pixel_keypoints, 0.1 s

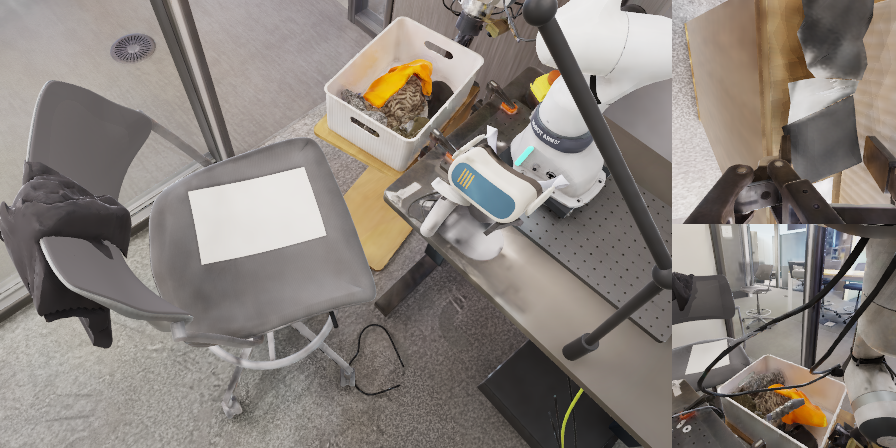R 354 -490 1545, -29 73 62, -54 42 -73, 56. Camera 1218, 0 -45 -89

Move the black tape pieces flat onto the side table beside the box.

R627219515612273504608275524
